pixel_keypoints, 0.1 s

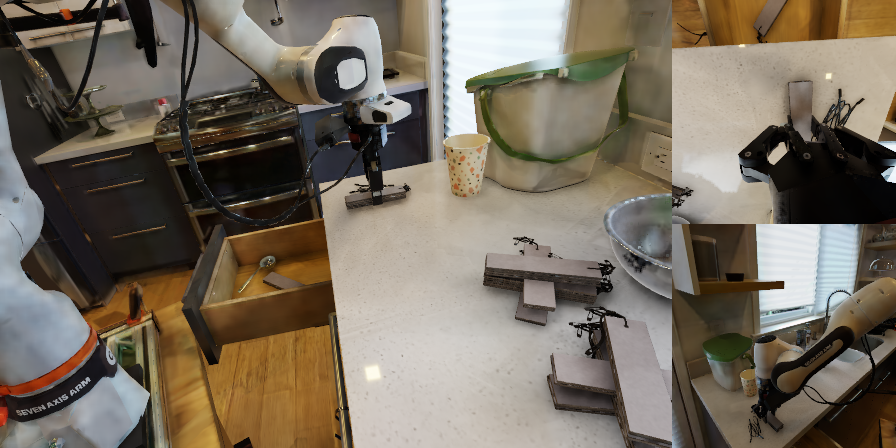R 88 -63 797, 17 86 49, -3 -49 87, 35. Camera 369, -17 -85 -49

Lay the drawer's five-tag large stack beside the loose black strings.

R533379500540460517539454484
